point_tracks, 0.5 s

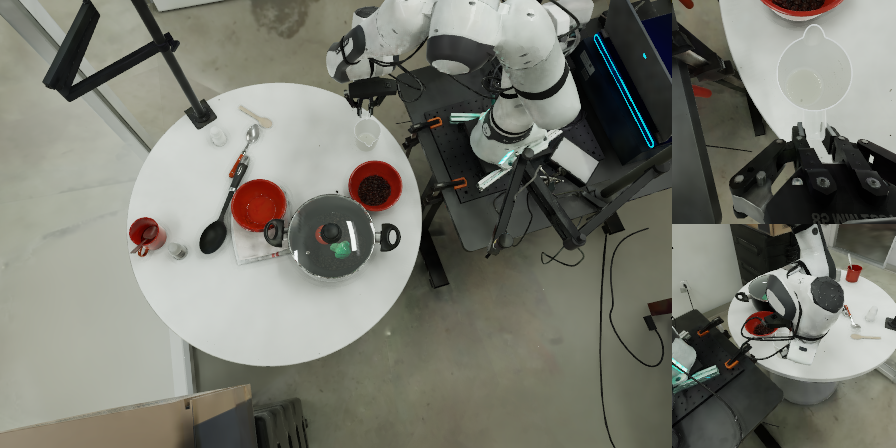R 90 -344 1504, 3 58 81, -100 7 -2, 26. Camera 1430, 0 -27 -96
0: (365.9, 81.3, 1.406)
1: (372.4, 112.5, 1.504)
2: (357.7, 113.5, 1.504)

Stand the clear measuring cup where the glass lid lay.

0: (341.2, 84.5, 1.379)
1: (345.3, 116.4, 1.477)
2: (338.6, 116.8, 1.477)
